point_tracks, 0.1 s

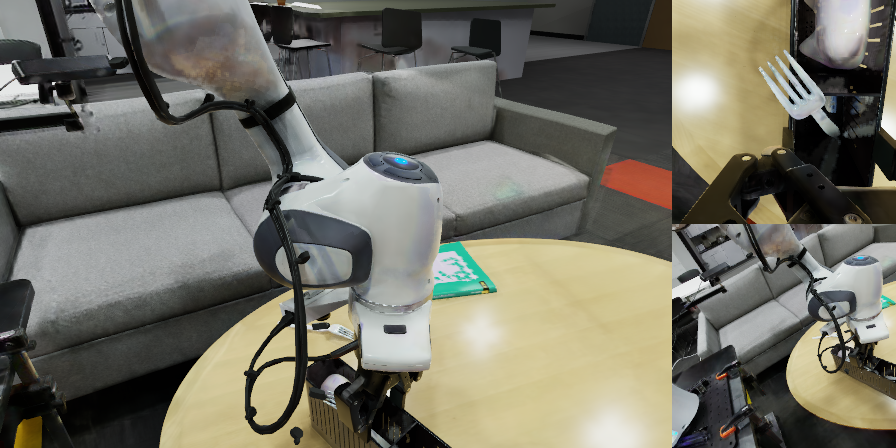R 57 249 569, -1 88 48, 74 -31 59, 60. Camera 601, 0 -88 -48
0: (386.2, 348.3, 0.512)
1: (358.1, 437.0, 0.545)
2: (400.9, 401.0, 0.592)

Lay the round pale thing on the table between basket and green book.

0: (386.7, 348.8, 0.514)
1: (361.6, 434.4, 0.551)
2: (398.4, 403.4, 0.592)
